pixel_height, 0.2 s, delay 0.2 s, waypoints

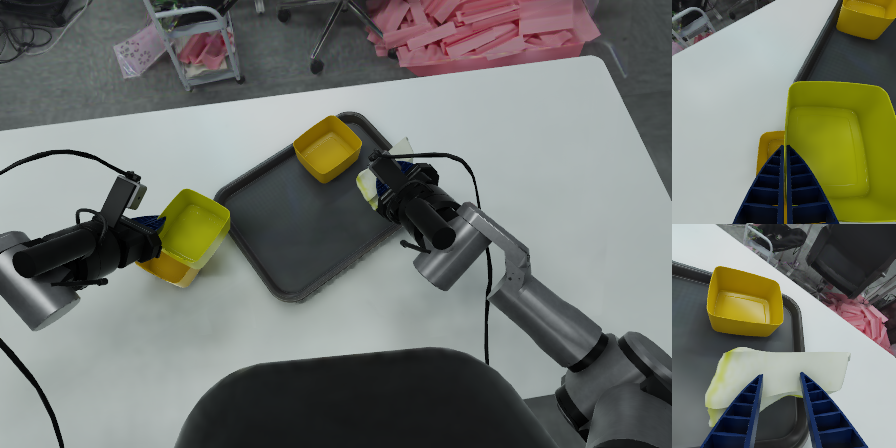R 105 779 425, -26 60 75, 73 -39 56, 36. L -329 767 317, 26 75 60, 91 1 -41, 2. Camera 904, 0 93 38, 100 0 0

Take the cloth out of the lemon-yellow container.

R393170129501503502495 L154223136500499501498
